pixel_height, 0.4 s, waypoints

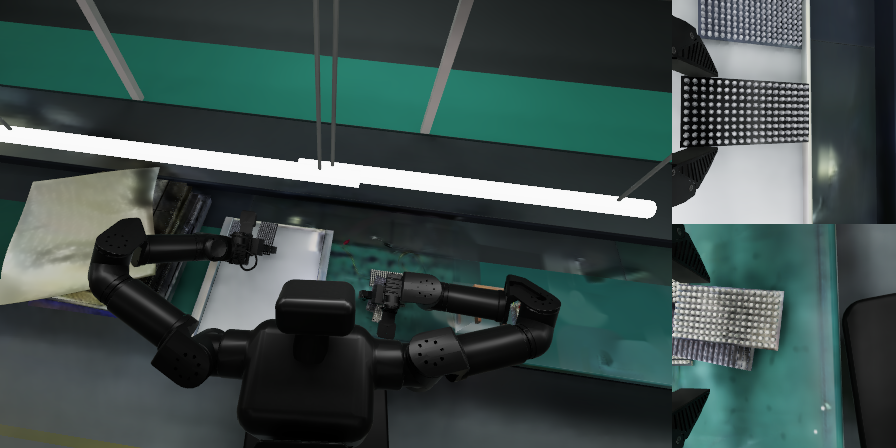R 179 1181 409, 4 97 24, -98 0 18, 94. L -247 1199 611, 6 91 41, 99 0 -15, 67. Camera 1260, 2 86 51, 100 -2 0

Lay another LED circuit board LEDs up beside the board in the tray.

R382305074499506501499 L259247059500500500489
